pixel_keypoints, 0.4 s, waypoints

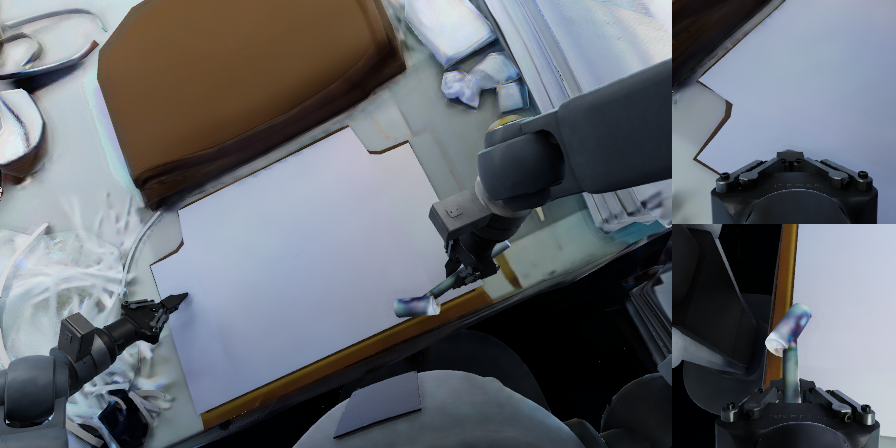R 188 92 796, -6 54 84, -41 -78 47, 17. L -291 138 952, 52 -34 78, 79 54 -29, 0. Camera 897, -19 -24 -95

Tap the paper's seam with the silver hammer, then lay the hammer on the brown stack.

R660521539640584540633568529 L299655502354613503346604503
